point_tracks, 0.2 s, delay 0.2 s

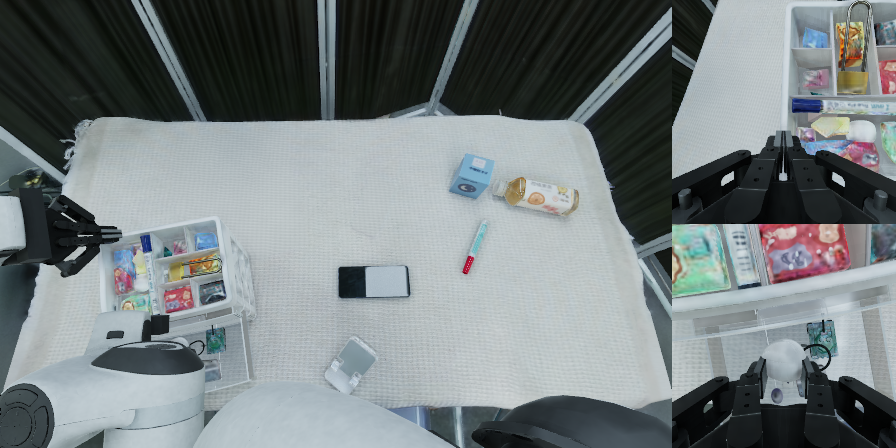R -286 230 650, -2 16 99, 100 -3 2, 29. L -383 18 621, 41 0 91, 23 97 -11, 1. Camera 851, 1 -36 -93
0: (139.2, 370.3, 0.531)
1: (159.8, 355.1, 0.649)
2: (188.1, 354.0, 0.650)
10: (23.7, 237.1, 0.511)
11: (109.2, 241.2, 0.619)
12: (107.1, 228.8, 0.622)

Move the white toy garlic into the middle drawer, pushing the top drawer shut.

0: (145.3, 362.5, 0.570)
1: (169.6, 351.7, 0.687)
2: (181.0, 351.0, 0.688)
10: (25.0, 239.6, 0.514)
11: (110.2, 243.6, 0.621)
12: (108.4, 232.1, 0.624)
